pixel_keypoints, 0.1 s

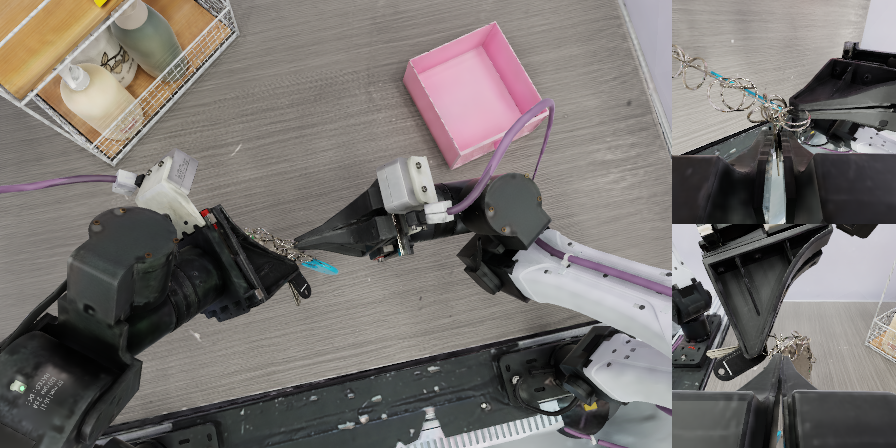R -32 17 532, -97 17 -20, -21 -96 18, 2. L -60 44 529, 53 -37 76, 70 -32 -64, 5. Camera 764, 0 -18 -98

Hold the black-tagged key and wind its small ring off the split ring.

R575495503473535505469511504 L361648498450552499438560493
